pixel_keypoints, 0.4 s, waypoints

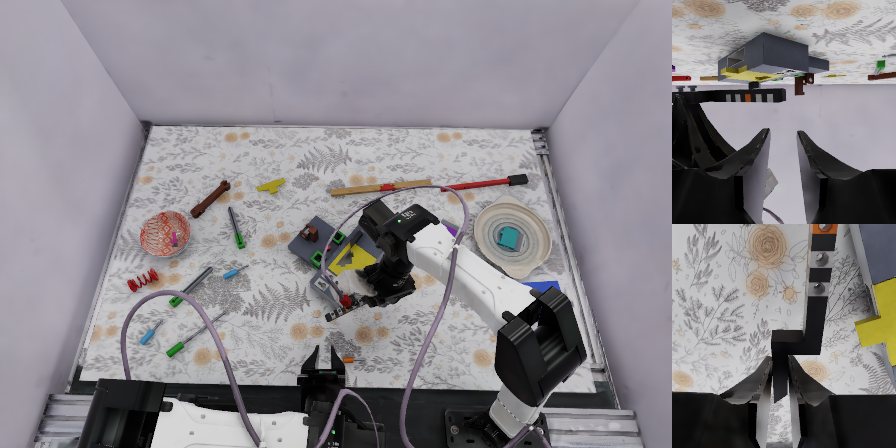R 111 153 829, -22 67 71, -44 -72 54, 12. L -21 245 749, 1 -23 97, -100 -1 1, 23. Camera 909, 0 -46 -89

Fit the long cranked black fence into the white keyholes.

R507523518500576531493568517 L486756500477695500501695500
